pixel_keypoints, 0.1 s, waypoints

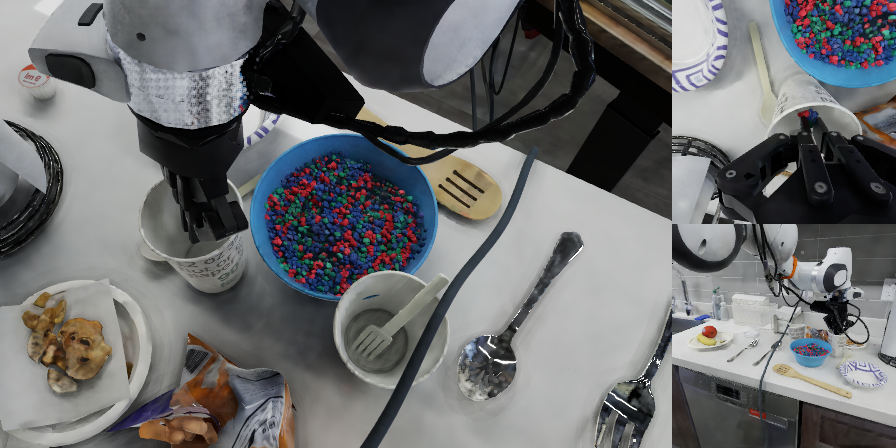R -120 0 521, -16 54 83, 52 76 -39, 11. Camera 559, -1 -45 -89

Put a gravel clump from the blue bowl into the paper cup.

R358364504350472508374534495
